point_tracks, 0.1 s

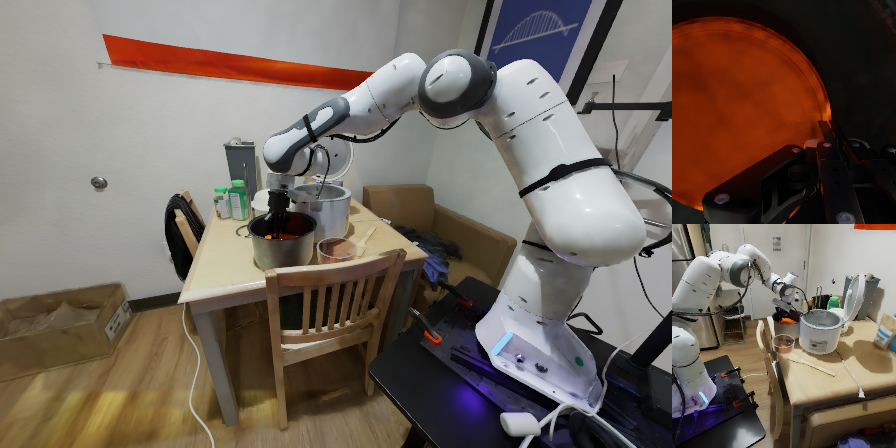R -206 54 739, -14 98 15, -32 10 -94, 3. Camera 481, 5 -91 -42
0: (278.6, 204.8, 0.721)
1: (277.0, 239.5, 0.750)
2: (273.0, 240.7, 0.728)

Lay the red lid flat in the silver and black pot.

0: (277.7, 213.7, 0.737)
1: (275.7, 247.3, 0.765)
2: (272.4, 248.5, 0.746)
